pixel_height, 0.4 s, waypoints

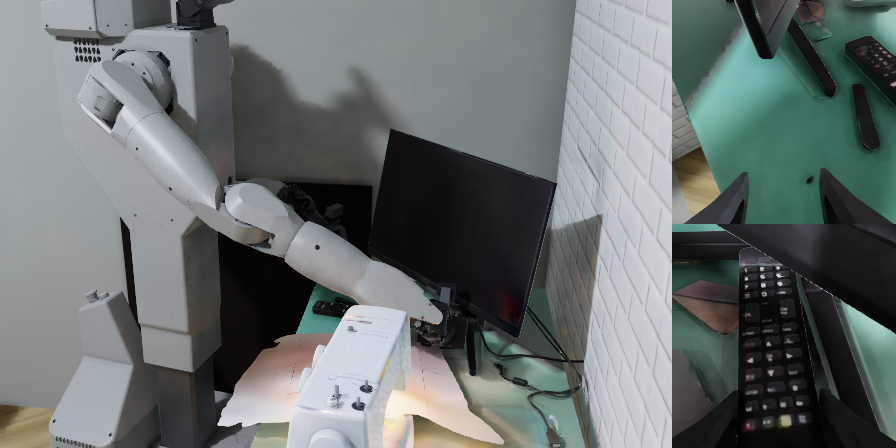R 251 837 1557, 28 59 76, 95 -3 -32, 48. L 19 792 1922, 64 53 -55, -67 4 -74, 43. Camera 871, 0 34 94, 100 0 0

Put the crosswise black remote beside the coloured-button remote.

R445321075502513499483 L343256079500500500501
